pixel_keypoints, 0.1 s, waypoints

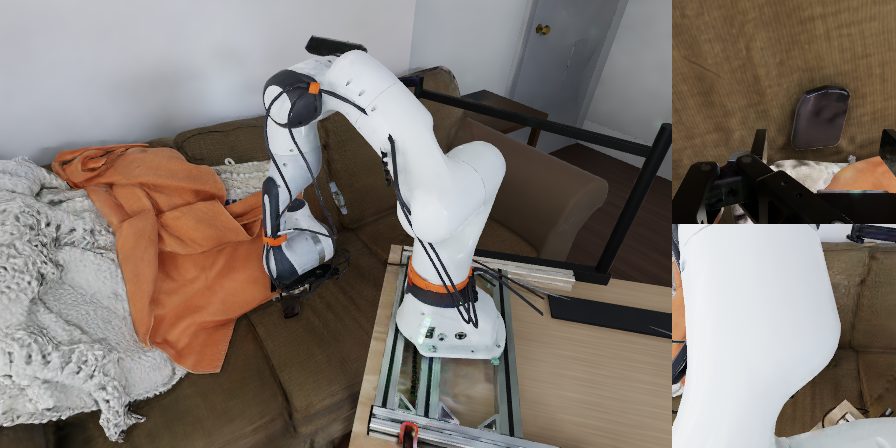R -122 207 1318, -4 74 67, -94 19 -27, 82. Camera 1041, 0 -80 -59

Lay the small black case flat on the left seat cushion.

R457572524474608520444616526
